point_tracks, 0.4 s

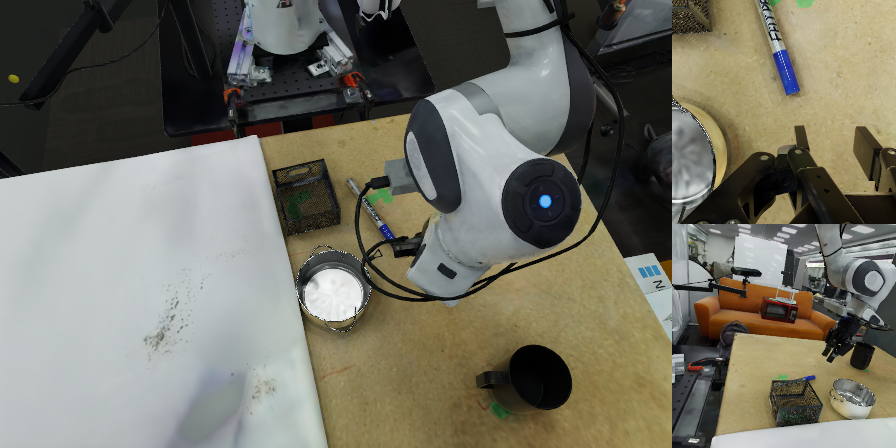R 139 35 678, -7 15 99, 98 -16 9, 40. Camera 701, 0 -47 -88
0: (449.2, 236.9, 0.560)
1: (405.8, 249.6, 0.675)
2: (442.4, 243.3, 0.681)

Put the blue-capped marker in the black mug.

0: (437.8, 224.7, 0.583)
1: (392.4, 240.3, 0.695)
2: (424.9, 226.9, 0.707)
